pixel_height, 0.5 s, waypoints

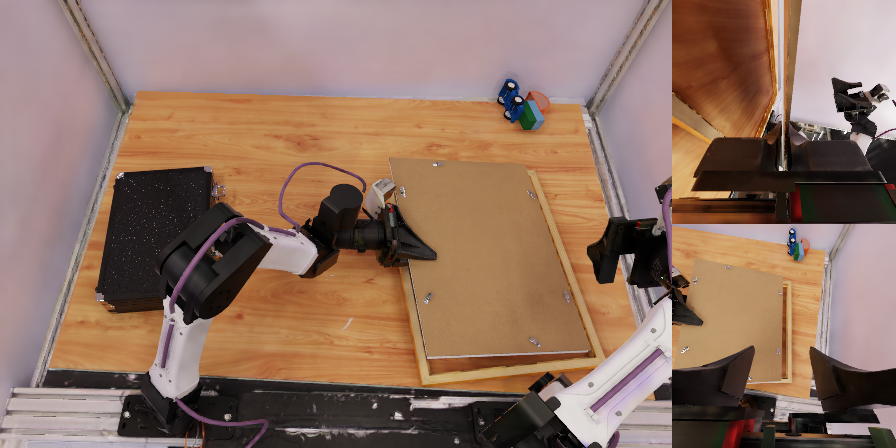R 419 688 371, -8 50 86, 100 -1 9, 89. L 155 835 437, 97 21 7, 21 -98 2, 6. Camera 950, -1 86 52, 100 2 0

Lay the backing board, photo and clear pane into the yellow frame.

R624246262500500500501 L428256101499498506494
